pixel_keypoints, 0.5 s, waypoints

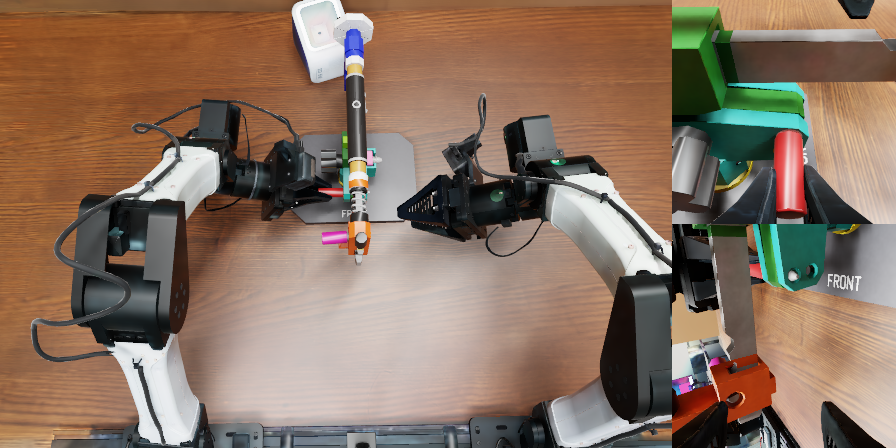R 111 -10 813, -88 16 45, 48 29 83, 47. L -20 -49 878, 91 13 38, 0 95 -32, 14. Camera 896, 0 -31 -95

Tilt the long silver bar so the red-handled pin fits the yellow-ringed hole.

R645440506553449492569474500 L412435500487462503487444497
